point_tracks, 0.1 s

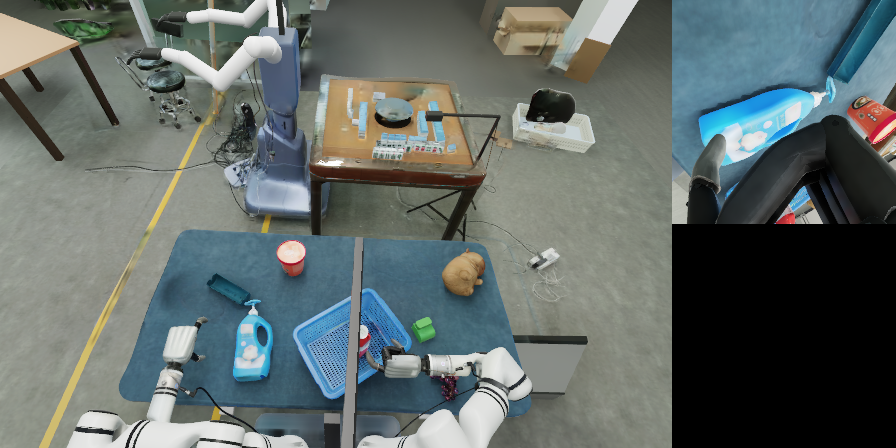R 144 394 1102, -45 -23 86, -88 27 -38, 84, tips 0 73 141, -10 146 157, -15 76 85, -31 80 76, -49 80 72. L -420 365 1092, 36 18 92, 1 -98 20, 96, tips 7 64 141, 20 153 141, 24 82 98, 35 81 74, 51 81 66. Camera 1266, 3 -62 -79
0: (404.2, 369.6, 0.999)
1: (394.3, 340.6, 1.122)
2: (367.2, 354.0, 1.082)
3: (0.000, 0.073, 0.141)
4: (-0.010, 0.146, 0.157)
5: (-0.015, 0.076, 0.085)
6: (-0.031, 0.080, 0.076)
7: (-0.049, 0.080, 0.072)
10: (173.9, 344.1, 0.982)
11: (205.2, 320.1, 1.104)
12: (202.2, 358.3, 1.081)
13: (0.007, 0.064, 0.141)
14: (0.020, 0.153, 0.141)
15: (0.024, 0.082, 0.098)
16: (0.035, 0.081, 0.074)
17: (0.051, 0.081, 0.066)

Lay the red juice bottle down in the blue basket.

0: (401.1, 370.0, 1.002)
1: (390.5, 340.0, 1.123)
2: (364.6, 355.6, 1.086)
